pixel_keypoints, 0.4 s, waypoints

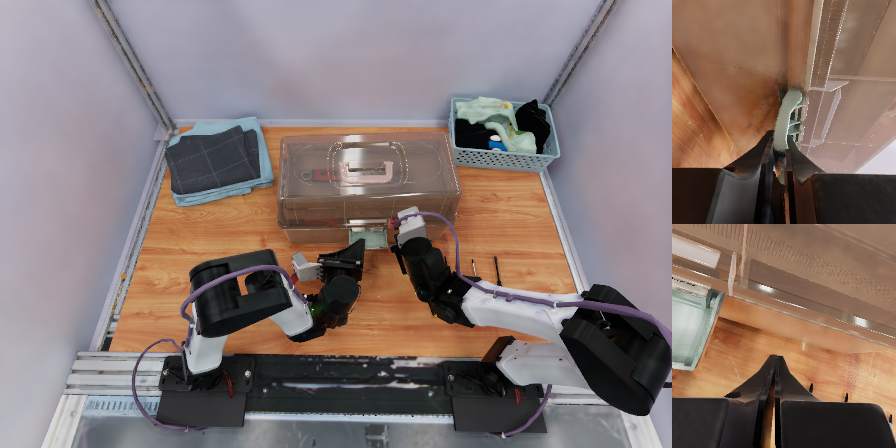R 168 47 867, -13 -55 82, 93 -36 -10, 0. L 53 47 855, 12 -78 61, 0 -62 -79, 9. Camera 854, -2 -50 -86

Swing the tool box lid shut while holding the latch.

R586573485564520480572516481 L518598500523526504522533496
